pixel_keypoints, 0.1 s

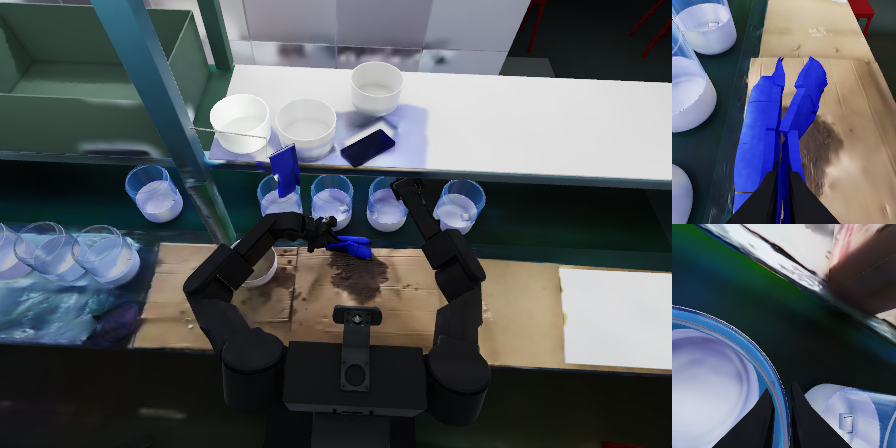R 252 -142 1355, 18 -17 97, 87 -43 -24, 11. L 6 61 1209, 81 34 48, -5 85 -53, 7. Camera 1254, 2 -53 -85

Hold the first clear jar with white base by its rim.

R571446506569444504574440506 L470510500502532503502525498
